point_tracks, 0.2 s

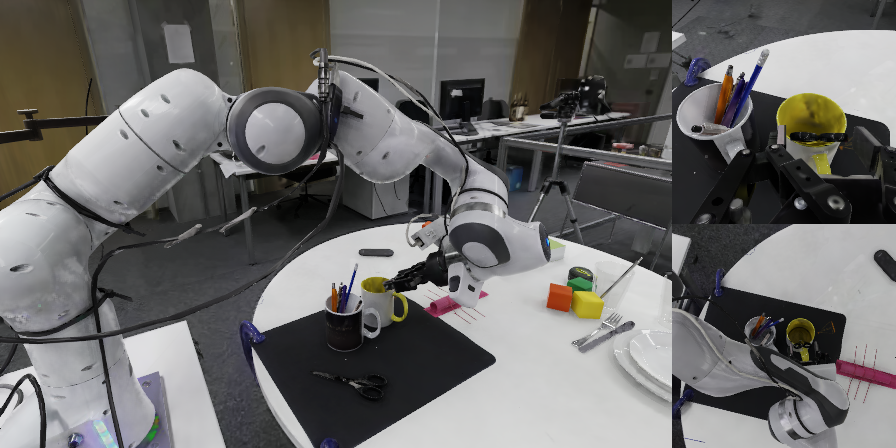R 137 131 885, -65 29 70, 64 -28 72, 64. Camera 576, -3 -93 -37
0: (437.4, 269.5, 0.801)
1: (384.6, 287.1, 0.855)
2: (403.5, 273.3, 0.914)

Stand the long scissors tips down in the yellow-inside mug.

0: (447.2, 267.6, 0.779)
1: (392.1, 286.1, 0.832)
2: (411.2, 271.8, 0.893)
